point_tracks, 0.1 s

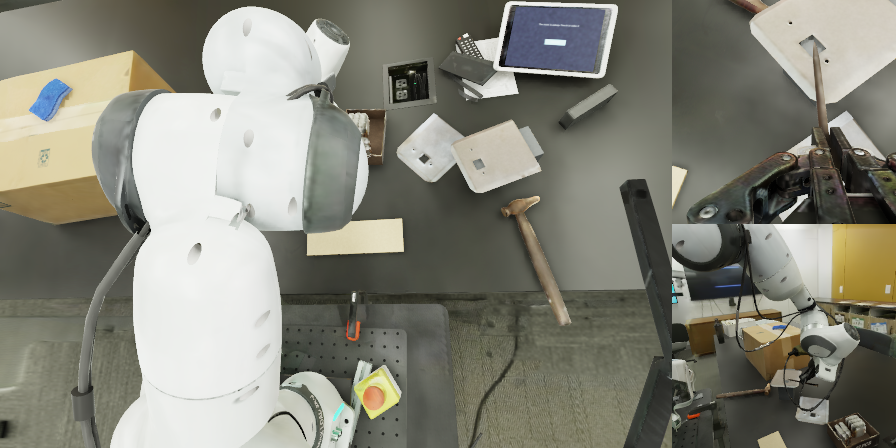R -153 -197 923, -43 41 80, -26 -91 33, 10. Camera 954, -20 -28 -94
0: (290.6, 114.5, 0.826)
1: (276.1, 150.7, 0.918)
2: (273.7, 140.7, 0.927)

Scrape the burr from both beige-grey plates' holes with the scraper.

0: (290.6, 115.0, 0.824)
1: (275.7, 149.6, 0.918)
2: (274.0, 142.9, 0.924)
